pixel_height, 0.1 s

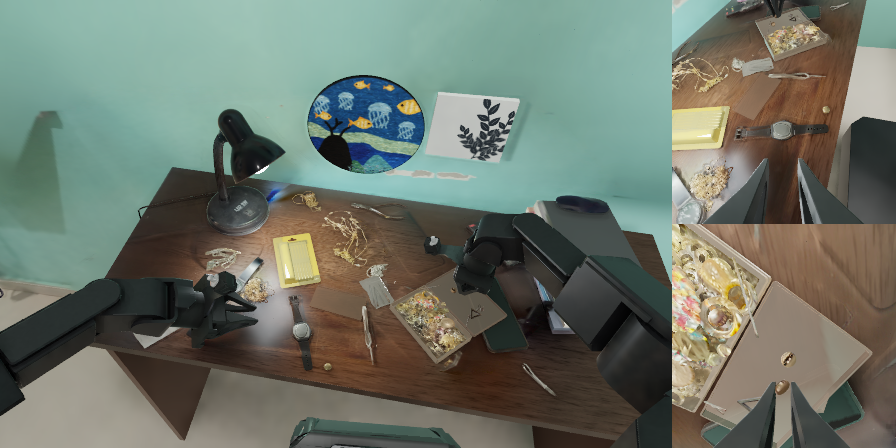R 284 769 493, -5 100 2, 41 0 91, 11. L -126 685 378, 80 55 23, 21 10 -97, 21. Camera 811, 2 76 65, 100 -3 0

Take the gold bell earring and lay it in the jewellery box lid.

R465292032499501497495 L240316125494496500501
